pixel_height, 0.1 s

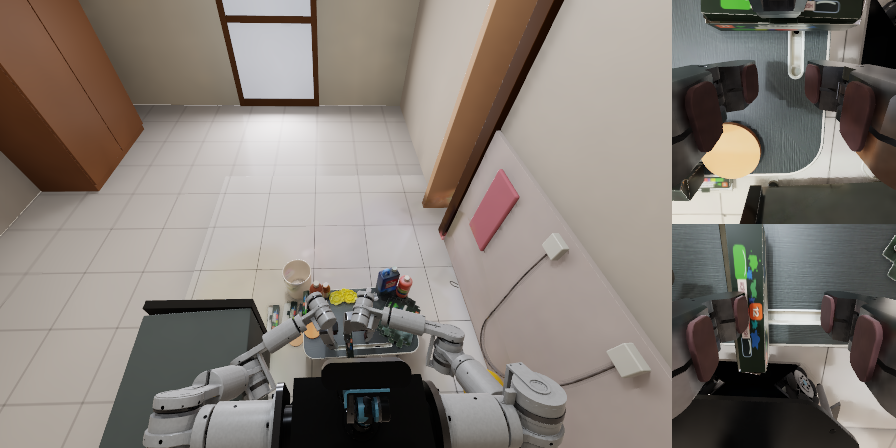R 134 1493 529, 0 100 0, 100 0 5, 83. L 19 1482 517, 19 98 1, 4 0 -100, 57. Camera 1549, 1 76 65, 100 -2 0

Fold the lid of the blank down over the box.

R357338055500500500499 L334340067500500500499
